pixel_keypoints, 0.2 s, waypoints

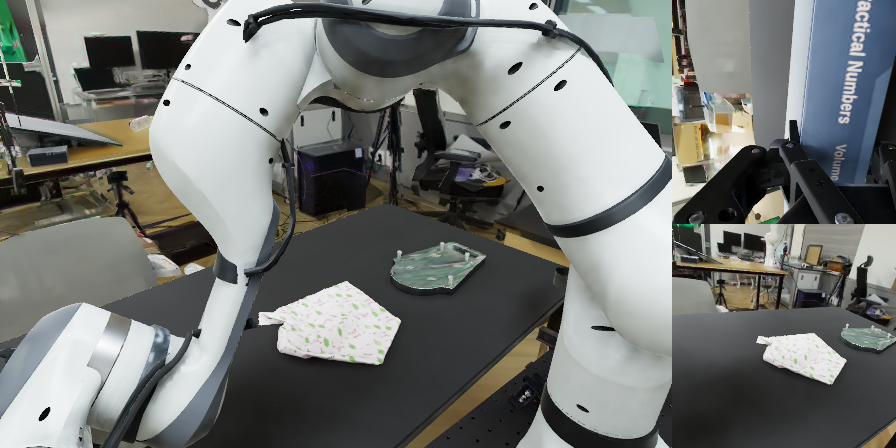R -386 251 596, -50 17 85, 33 94 0, 44. Camera 580, 0 -91 -41

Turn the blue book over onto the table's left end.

R209816505202744501220824501
